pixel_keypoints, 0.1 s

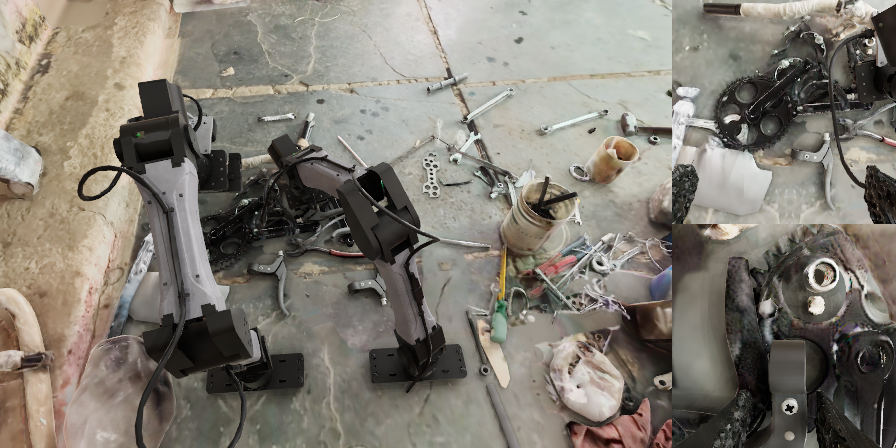R -66 -63 1023, 5 19 98, 95 -30 1, 39. L -232 -78 716, -5 7 100, 100 -6 5, 94. Camera 880, 1 -53 -85

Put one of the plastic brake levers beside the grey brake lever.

R471448509464473507489461508 L353415500
